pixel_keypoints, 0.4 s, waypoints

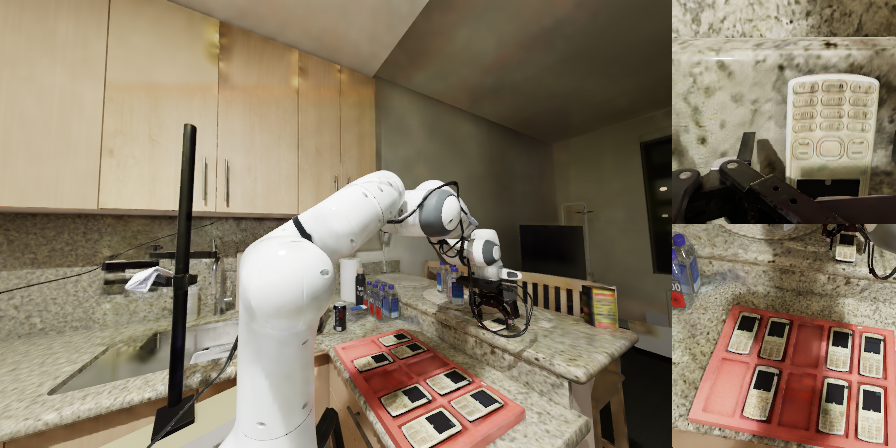R 575 367 685, 5 100 -8, -39 9 92, 86. Camera 467, -1 -100 5

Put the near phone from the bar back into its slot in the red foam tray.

R654599499672657512642641496
